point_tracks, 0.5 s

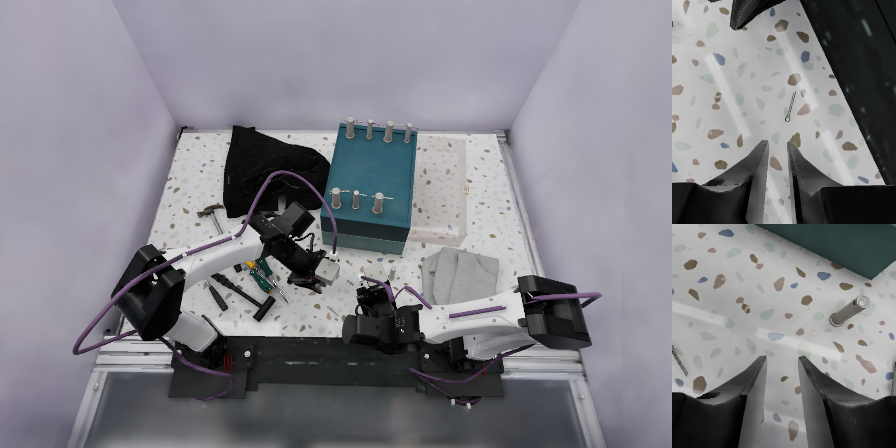R 93 175 939, -16 -50 85, 95 -30 0, 27. L -36 156 932, 67 62 40, -43 77 -47, 13. Camera 979, -1 -50 -87
0: (386.7, 329.7, 0.836)
1: (364.6, 297.2, 0.939)
2: (382.4, 291.5, 0.939)
10: (286.4, 258.5, 0.884)
11: (318.6, 292.7, 0.924)
12: (324.6, 281.3, 0.939)

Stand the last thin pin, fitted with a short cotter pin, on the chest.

0: (394.2, 328.6, 0.882)
1: (378.4, 287.8, 0.970)
2: (396.9, 286.4, 0.968)
10: (303.6, 273.6, 0.929)
11: (329.7, 311.1, 0.957)
12: (337.7, 301.2, 0.970)
